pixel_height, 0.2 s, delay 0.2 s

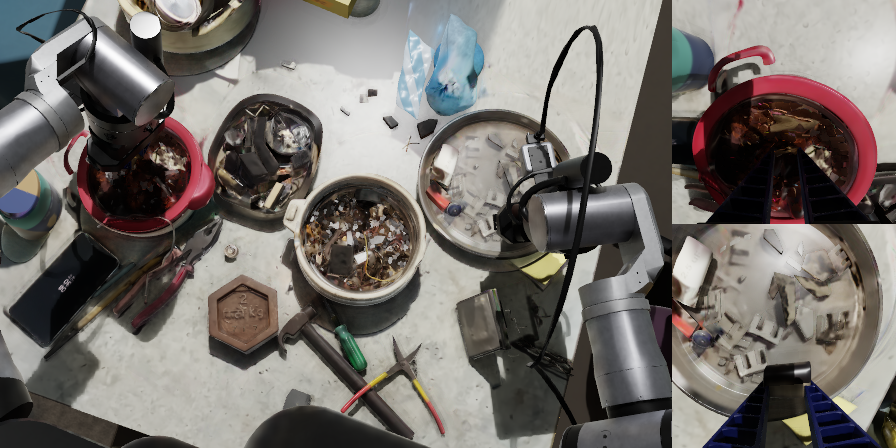R 280 1089 299, -4 95 31, 99 0 13, 33. L -298 1053 388, -21 98 2, 62 12 77, 25. Camera 1126, 0 96 26, 100 0 0

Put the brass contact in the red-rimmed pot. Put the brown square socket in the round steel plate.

R522222026500500500490 L134158066500500499491
